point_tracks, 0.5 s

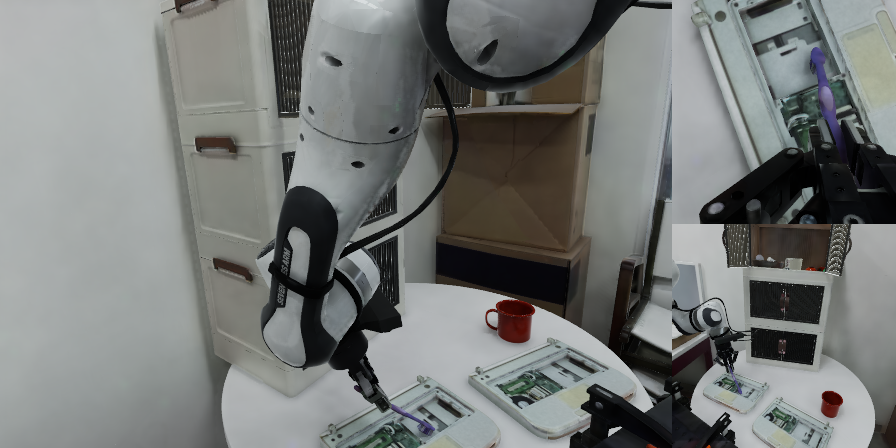R 78 305 698, 49 81 32, 20 26 -95, 13. Camera 580, -6 -96 -26
0: (347.9, 352.1, 0.659)
1: (378.5, 395.0, 0.713)
2: (384.4, 407.7, 0.682)

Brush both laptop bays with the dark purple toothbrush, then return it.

0: (352.2, 349.6, 0.652)
1: (382.4, 396.9, 0.699)
2: (386.2, 404.7, 0.680)
